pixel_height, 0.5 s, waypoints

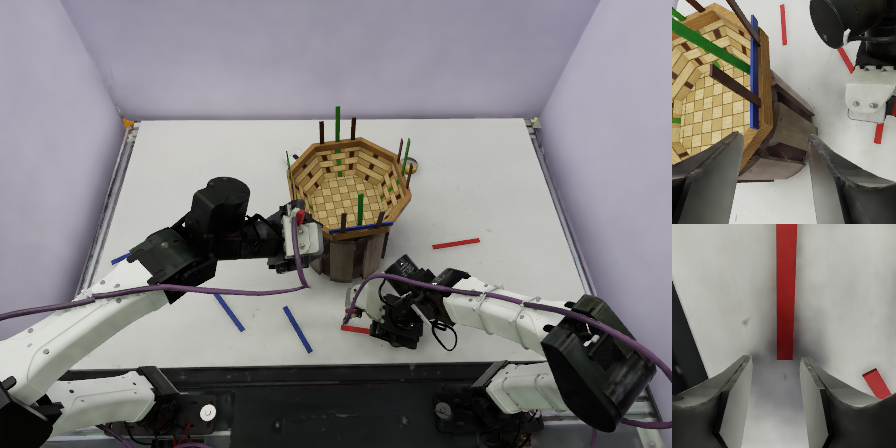R 127 907 322, -40 92 4, 14 2 99, 32. L -24 645 389, 90 36 26, 10 41 -90, 44. Camera 927, 1 84 55, 100 -1 0

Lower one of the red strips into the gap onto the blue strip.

R393333012501503502501 L319241283500501500501
